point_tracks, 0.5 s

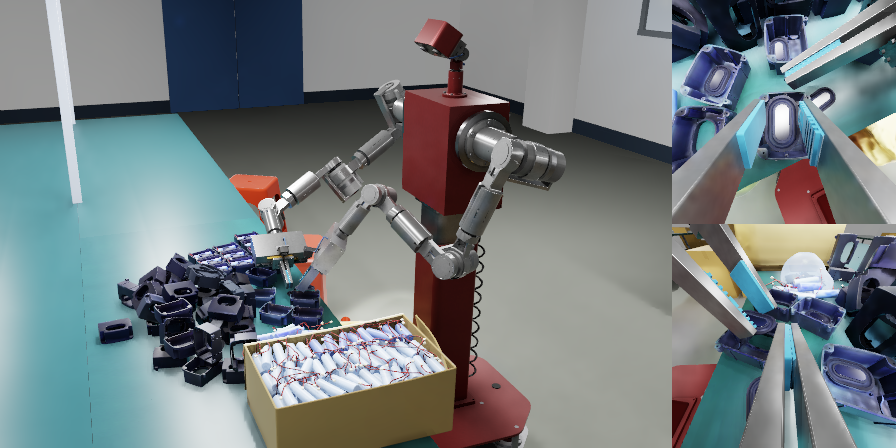R -125 153 1861, 25 69 -68, -96 9 -27, 0. L -83 153 1840, -57 76 32, 7 -34 94, 29. Camera 840, 0 -94 -34
0: (279.5, 249.7, 1.943)
1: (292.3, 281.7, 1.863)
2: (284.9, 282.6, 1.858)
10: (330.2, 248.5, 1.801)
11: (305.1, 278.9, 1.863)
12: (302.9, 286.9, 1.817)

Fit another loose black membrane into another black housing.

0: (280.6, 251.1, 1.938)
1: (293.6, 282.9, 1.858)
2: (286.1, 283.8, 1.853)
10: (330.5, 250.3, 1.802)
11: (305.1, 281.5, 1.858)
12: (303.5, 287.9, 1.821)
